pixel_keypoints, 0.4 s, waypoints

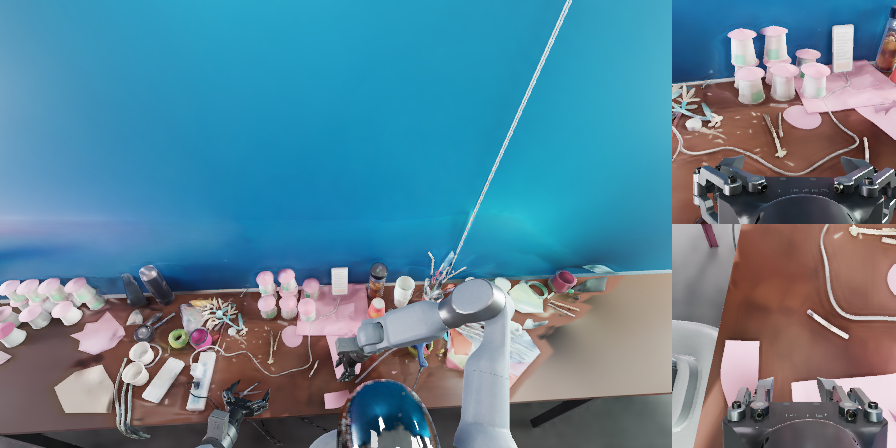R 7 542 1142, -35 69 63, -17 -71 68, 47. L -266 525 1038, 19 -21 96, 97 16 -16, 103. Camera 1250, 0 -69 -72

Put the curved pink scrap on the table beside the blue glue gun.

R524648590515681589511662576
